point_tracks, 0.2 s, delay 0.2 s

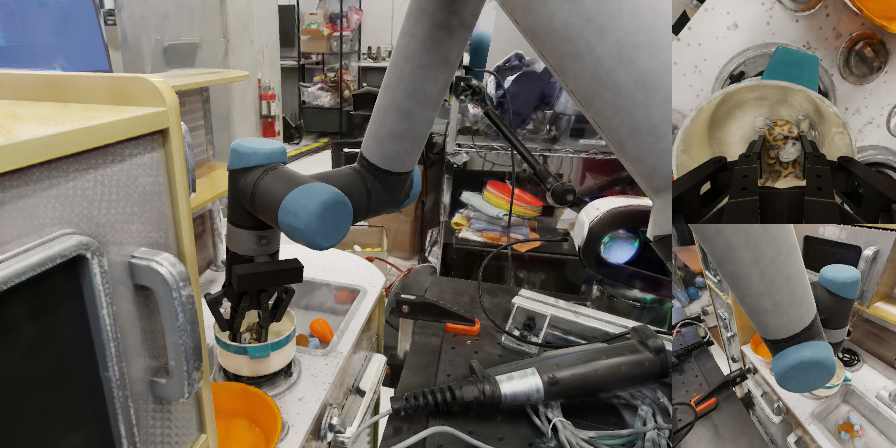R -133 173 755, -11 92 37, -89 8 -45, 28. Camera 483, 0 -93 -36
0: (252.2, 267.4, 0.710)
1: (263.8, 334.4, 0.766)
2: (233.3, 340.1, 0.744)

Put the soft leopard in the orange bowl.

0: (252.9, 241.7, 0.696)
1: (255.4, 313.2, 0.745)
2: (242.6, 315.7, 0.735)
